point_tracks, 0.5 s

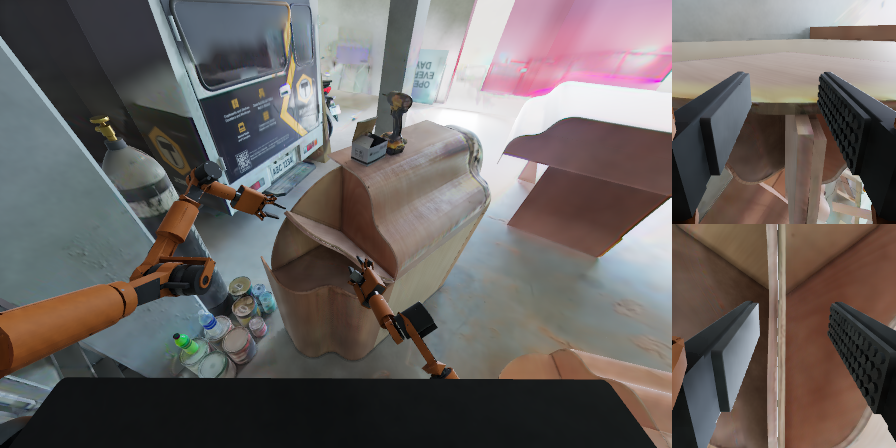R 71 145 825, -19 -32 93, 57 -80 -15, 41. L -232 -49 932, 55 23 80, 57 -81 -16, 41. Base. Camera 737, 1 -74 -68
0: (366.0, 282.8, 0.713)
1: (350.6, 270.8, 0.829)
2: (360.5, 257.7, 0.820)
10: (254.4, 202.8, 0.836)
11: (283.0, 205.8, 0.928)
12: (275.1, 217.9, 0.937)
base: (0.000, 0.000, 0.000)

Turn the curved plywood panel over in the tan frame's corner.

0: (366.1, 282.8, 0.713)
1: (350.7, 270.8, 0.829)
2: (360.6, 257.8, 0.820)
10: (257.7, 205.5, 0.826)
11: (286.1, 208.0, 0.918)
12: (278.2, 220.3, 0.927)
